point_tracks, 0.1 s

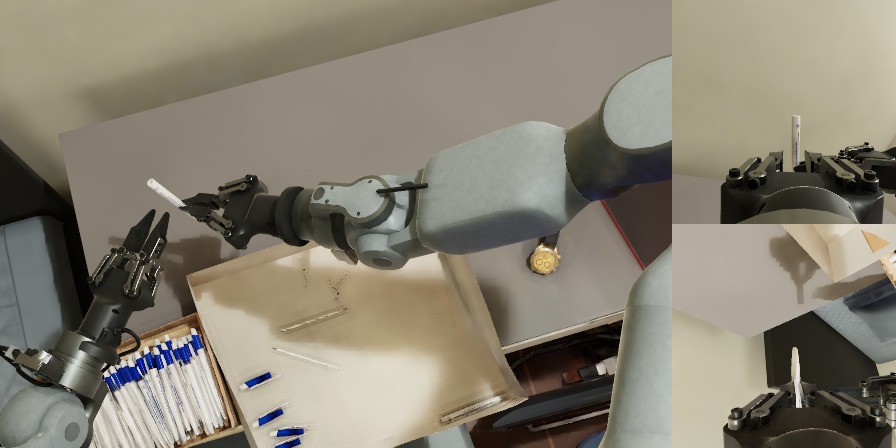R -197 -24 1094, -84 -9 54, -31 89 -33, 8. L -229 -6 1070, 38 -88 29, 81 17 -56, 26. Camera 1248, 0 -26 -96
0: (257.1, 213.3, 1.028)
1: (189.1, 196.4, 1.098)
2: (181.2, 215.5, 1.089)
10: (114.3, 304.0, 1.036)
11: (169.7, 222.0, 1.058)
12: (144.9, 216.1, 1.083)

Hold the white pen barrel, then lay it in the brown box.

0: (255.8, 213.9, 1.028)
1: (186.4, 199.9, 1.096)
2: (180.7, 213.4, 1.089)
10: (114.2, 304.0, 1.036)
11: (169.8, 222.1, 1.057)
12: (144.7, 216.1, 1.083)
